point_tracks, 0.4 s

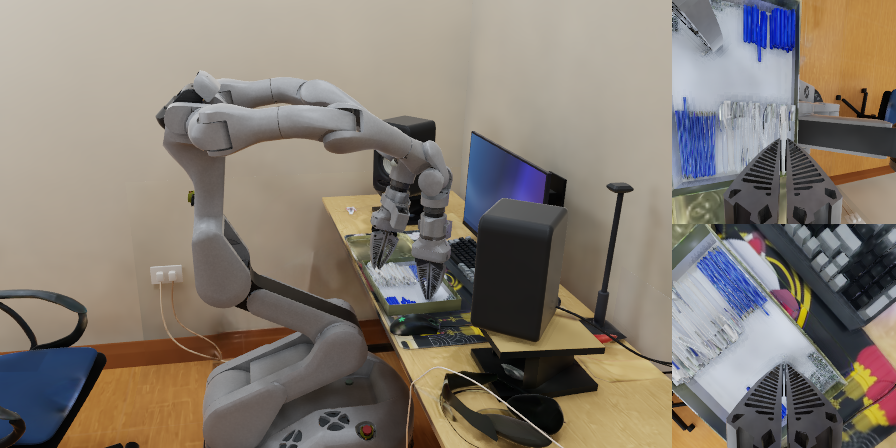R 261 198 1799, 0 94 34, 86 18 -49, 4. L 122 121 1924, -24 92 29, -95 -17 -27, 7. Camera 823, 0 -94 -34
0: (431.8, 255.1, 1.758)
1: (425.5, 293.7, 1.805)
2: (433.3, 295.7, 1.794)
10: (387.7, 227.4, 1.889)
11: (372.7, 263.7, 1.920)
12: (381.2, 265.1, 1.927)

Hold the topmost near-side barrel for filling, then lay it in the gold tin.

0: (431.8, 255.1, 1.758)
1: (426.0, 293.8, 1.804)
2: (432.9, 295.5, 1.794)
10: (387.5, 228.6, 1.890)
11: (370.4, 264.6, 1.919)
12: (382.7, 266.6, 1.930)
